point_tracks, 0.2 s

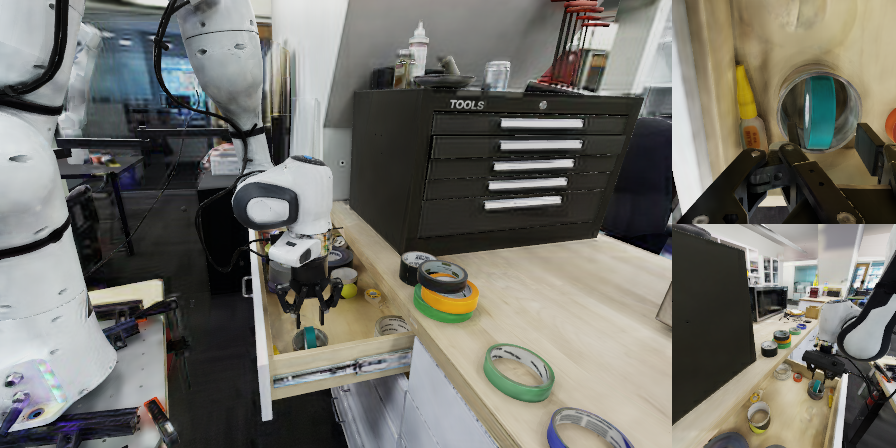R -56 207 699, -2 94 35, 97 -6 23, 43. Camera 388, 2 -93 -36
0: (310.0, 271.1, 0.657)
1: (295.6, 322.5, 0.692)
2: (324.4, 318.7, 0.706)

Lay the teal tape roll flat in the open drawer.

0: (310.8, 274.5, 0.660)
1: (296.1, 325.2, 0.695)
2: (324.9, 321.5, 0.709)
